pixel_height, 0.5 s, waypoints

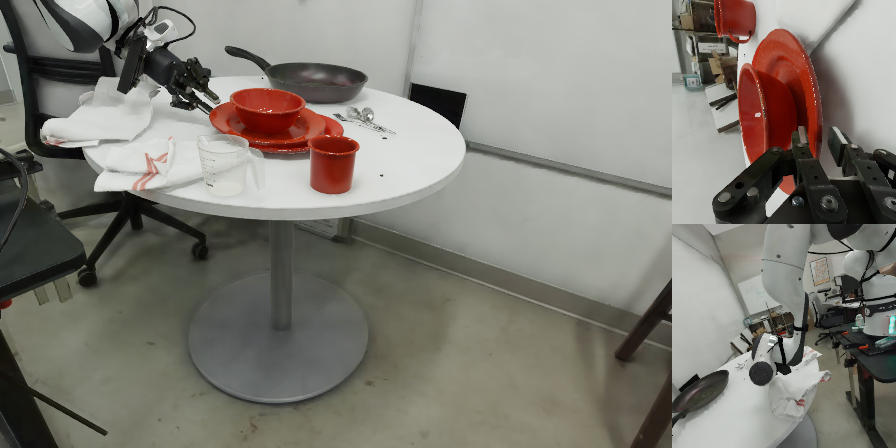R -261 302 985, 83 49 -28, -46 87 15, 27. Camera 357, 4 52 85, 100 -7 0

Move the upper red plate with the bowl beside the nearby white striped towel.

R221109044501500500499
